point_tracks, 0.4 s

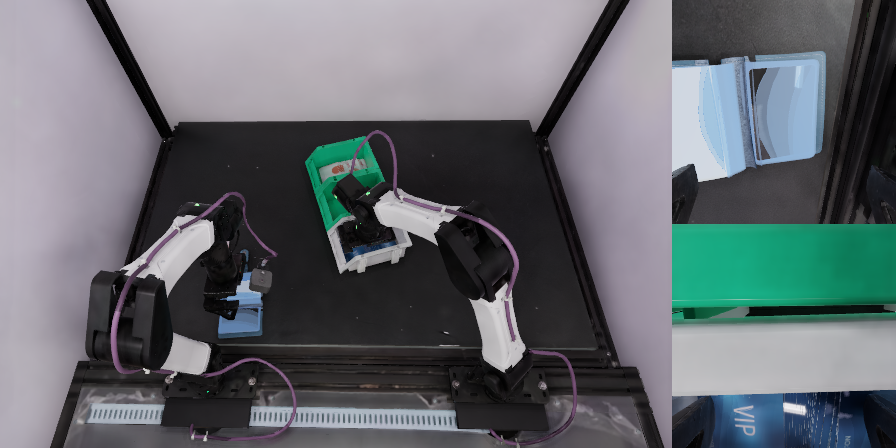R 71 43 1061, -2 34 94, 96 -25 11, 75. L -228 164 933, 6 71 70, 3 70 -71, 86. Camera 970, -2 -51 -86
0: (368.9, 225.2, 0.948)
1: (346.2, 246.1, 1.056)
2: (382.3, 236.5, 1.066)
10: (219.3, 263.0, 0.849)
11: (229.2, 318.7, 0.895)
12: (236.1, 279.0, 0.971)

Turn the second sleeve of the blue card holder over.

0: (368.8, 225.2, 0.948)
1: (346.1, 246.1, 1.056)
2: (382.5, 236.5, 1.066)
10: (216.3, 253.0, 0.834)
11: (226.7, 307.2, 0.891)
12: (232.4, 265.6, 0.960)
